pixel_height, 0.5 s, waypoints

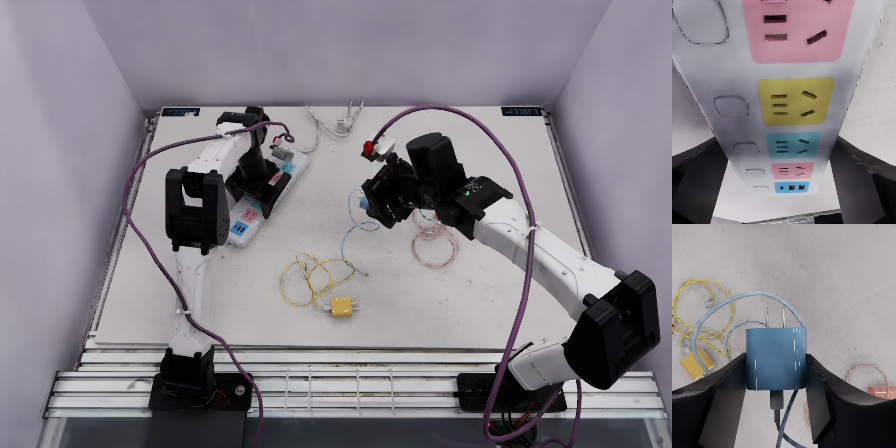R 60 735 491, -64 59 49, 60 -1 80, 43. L -227 938 621, 3 100 -2, 85 -4 -52, 80. Camera 962, -2 86 52, 100 3 0

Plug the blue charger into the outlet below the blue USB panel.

R337190218497463496457 L236215031500469501483
